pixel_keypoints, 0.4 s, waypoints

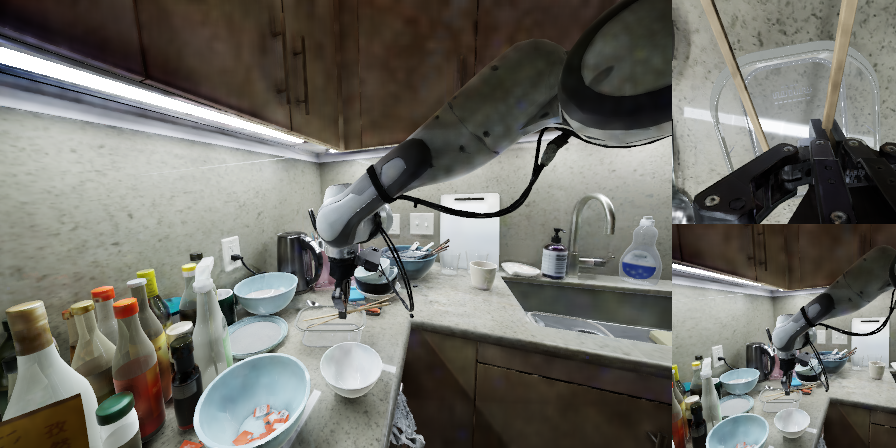R 19 244 626, 2 99 16, -25 16 -96, 6. Camera 571, -5 -99 -15

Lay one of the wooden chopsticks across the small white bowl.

R520592240510661264508669271
